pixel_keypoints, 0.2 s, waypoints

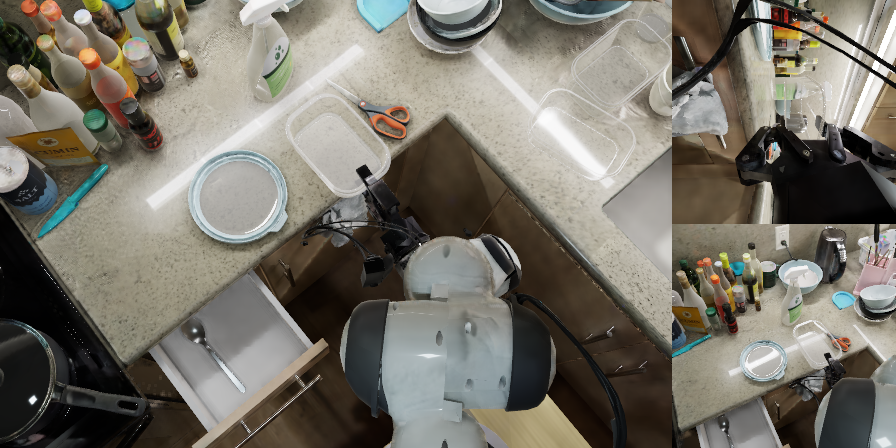R 47 -86 1247, -54 -81 24, 0 -28 -96, 59. Camera 1258, 0 -28 -96

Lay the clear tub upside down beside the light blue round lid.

R563512481523438464530422498
